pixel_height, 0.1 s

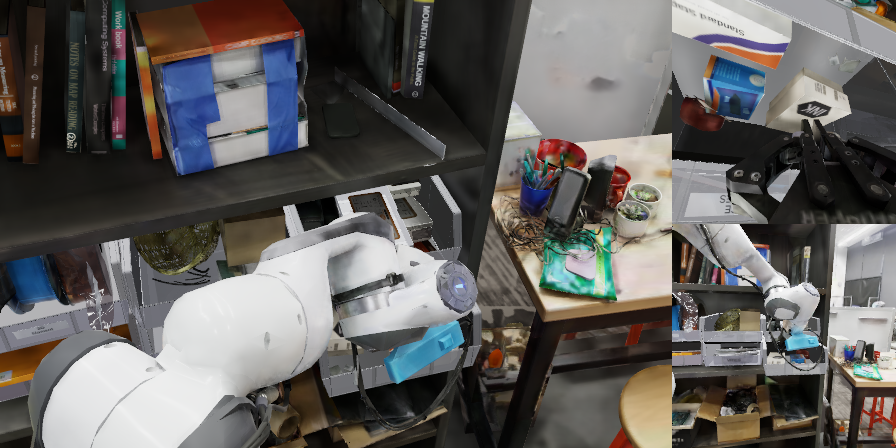R 31 915 769, -36 78 51, -82 -1 -57, 9. Camera 1013, 0 67 74, 100 0 0

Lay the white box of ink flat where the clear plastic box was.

R347317096502497501499
